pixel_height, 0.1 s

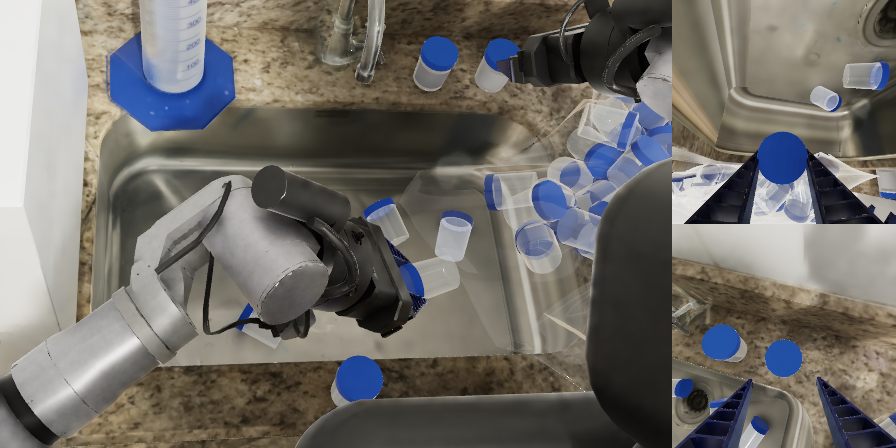R 351 706 594, -24 76 60, 93 -1 37, 65. L 223 791 331, 64 74 20, -35 5 94, 45. Camera 954, 15 88 44, 99 -17 0

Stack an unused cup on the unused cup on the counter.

R519069254478519517490 L421290217525526497487
